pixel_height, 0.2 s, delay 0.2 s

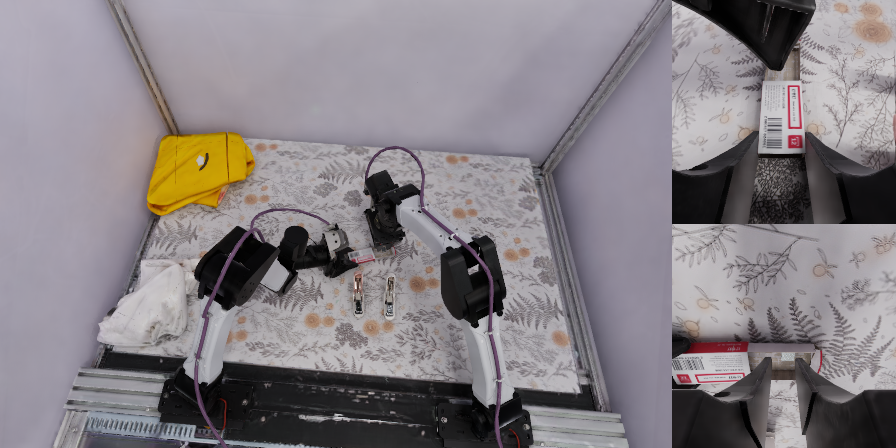R 142 959 514, -6 97 24, 97 0 26, 22. L 60 970 481, 94 22 26, 26 1 -97, 37. Camera 987, 1 86 52, 100 -2 0

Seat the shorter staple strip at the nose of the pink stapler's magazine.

R382246020501500500501 L352257018500500500498
